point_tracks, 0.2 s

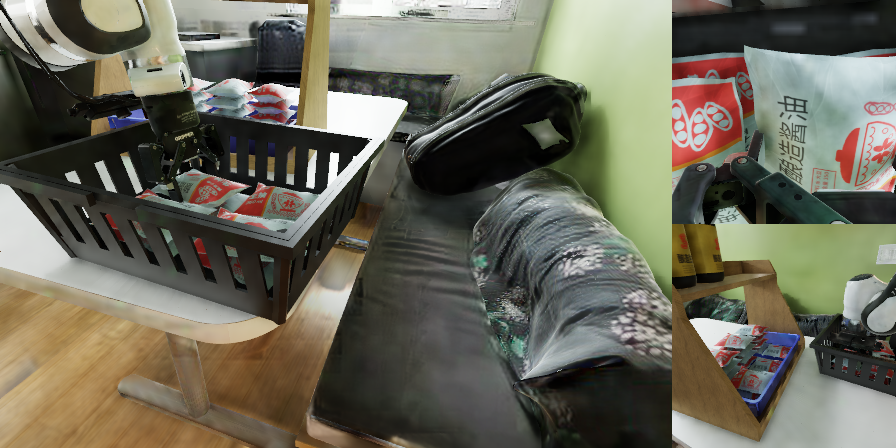R -247 -56 613, 11 89 45, 42 -45 79, 87. Camera 323, 4 -86 -51
0: (176.1, 124.2, 0.559)
1: (174.2, 204.8, 0.571)
2: (218.7, 181.7, 0.655)

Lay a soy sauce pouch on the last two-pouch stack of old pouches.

0: (179.8, 126.8, 0.564)
1: (177.3, 206.6, 0.576)
2: (221.5, 183.5, 0.660)
